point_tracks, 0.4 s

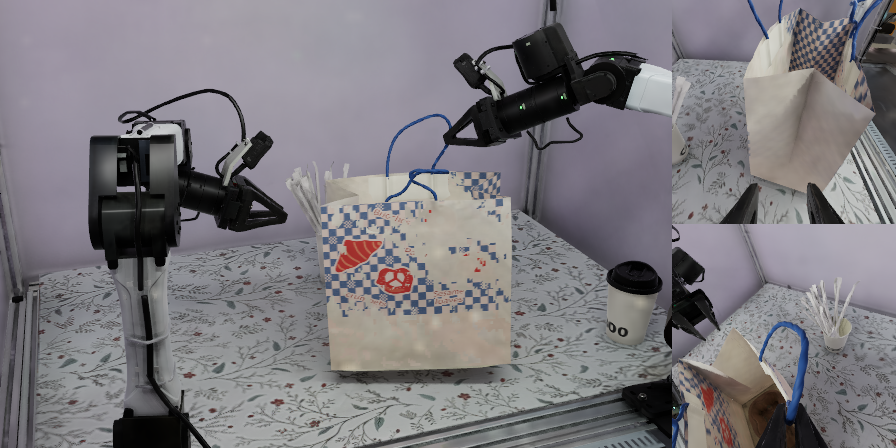R 181 -135 1209, -80 28 53, 52 -12 85, 5. L -90 -17 1184, 91 25 32, 24 30 -92, 32. Camera 721, 0 -92 -40
0: (524.7, 109.7, 1.145)
1: (449.6, 137.4, 1.198)
2: (455.8, 137.0, 1.219)
10: (200.0, 192.3, 1.146)
11: (279.5, 218.2, 1.160)
12: (273.8, 208.2, 1.208)

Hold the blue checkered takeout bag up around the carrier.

0: (526.2, 124.4, 1.135)
1: (456.5, 141.7, 1.214)
2: (464.3, 142.0, 1.228)
10: (199.8, 204.1, 1.167)
11: (280.1, 221.2, 1.169)
12: (276.9, 210.2, 1.218)
